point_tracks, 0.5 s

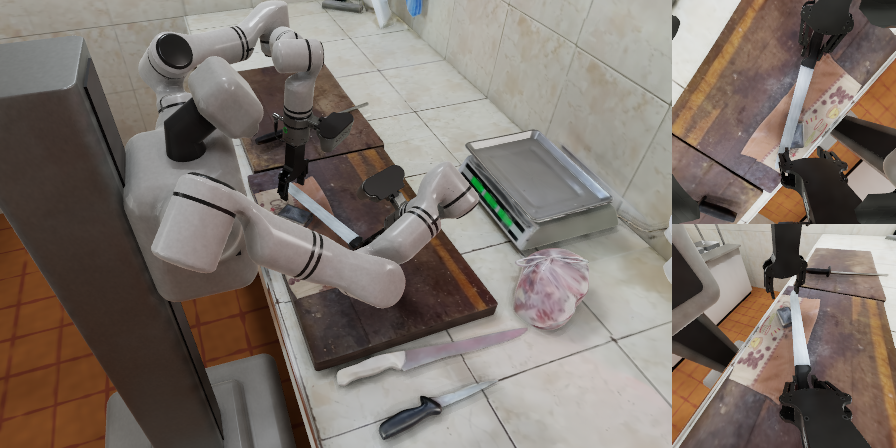R 63 50 1077, -39 32 86, 74 -45 50, 33. L -100 -85 1135, -12 67 73, -52 59 -62, 62. Camera 867, 0 -72 -69
0: (391.3, 229.9, 0.974)
1: (356.1, 252.2, 1.064)
2: (373.0, 240.8, 1.091)
10: (295.6, 146.7, 1.047)
11: (282.5, 197.1, 1.110)
12: (302.6, 177.9, 1.160)

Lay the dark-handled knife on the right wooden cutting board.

0: (421.5, 232.9, 0.983)
1: (396.7, 250.1, 1.091)
2: (410.5, 246.4, 1.099)
10: (295.9, 146.2, 1.047)
11: (283.1, 196.7, 1.110)
12: (303.2, 177.4, 1.160)
